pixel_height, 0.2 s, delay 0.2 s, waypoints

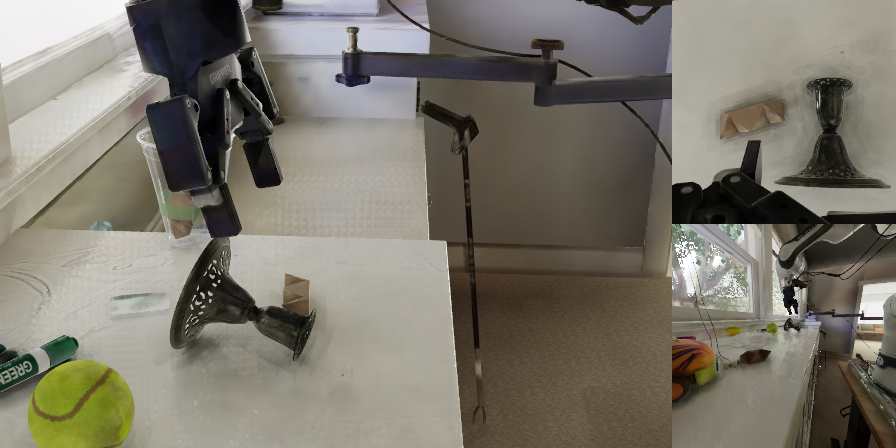R -63 230 626, 26 97 1, -25 7 -96, 88. Camera 344, 0 36 93, 100 0 0

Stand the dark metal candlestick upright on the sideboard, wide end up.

R247223105492502500500
